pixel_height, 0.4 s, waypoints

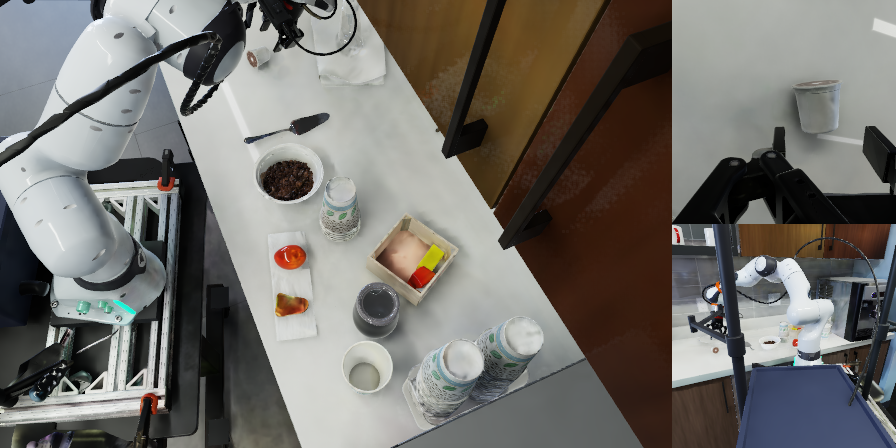R -158 961 989, -43 90 3, -53 -29 80, 59. Camera 1049, 0 89 45, 100 0 0

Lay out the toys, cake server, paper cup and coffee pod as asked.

R261055025502496504499
